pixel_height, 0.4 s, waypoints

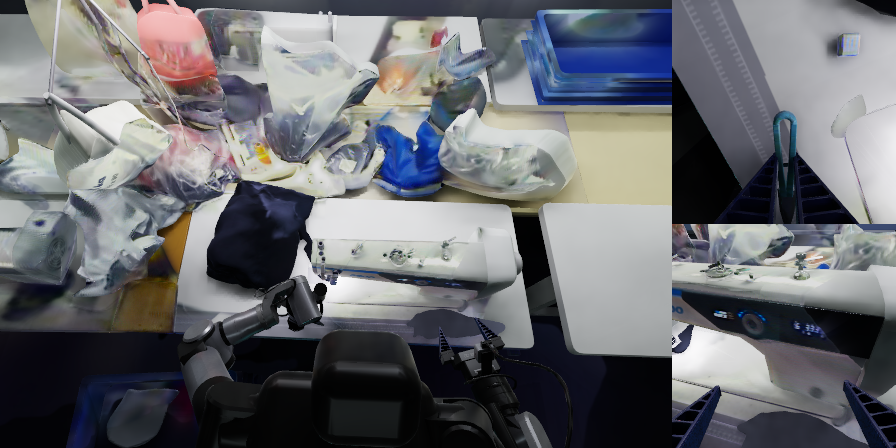R 324 1061 168, -24 29 93, 97 0 25, 103. L -129 1245 230, -13 99 6, 40 0 92, 15. Camera 1283, -1 91 41, 100 2 0

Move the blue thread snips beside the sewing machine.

L339317035500500500493
